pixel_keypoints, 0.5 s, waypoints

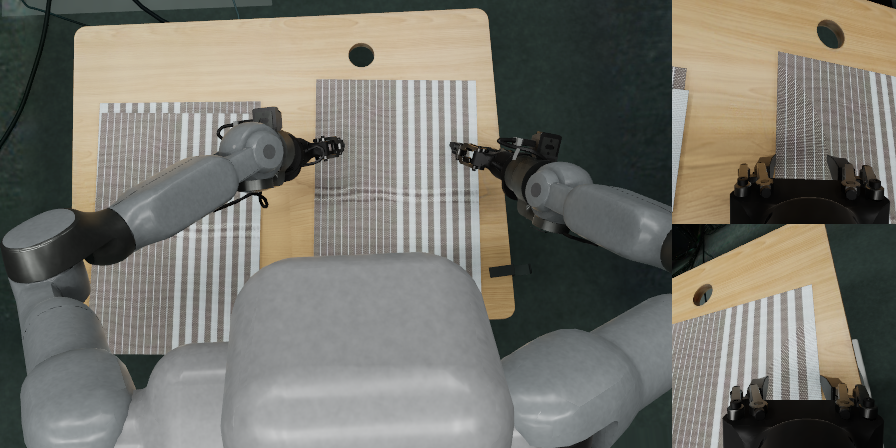R 241 -141 1537, -35 -31 88, 92 9 39, 61. L -16 -141 1538, 38 -15 91, 91 -7 -40, 60. Camera 1502, 0 -20 -98

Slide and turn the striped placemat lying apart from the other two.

R663414496611386496645394495 L465393497512384497475390496
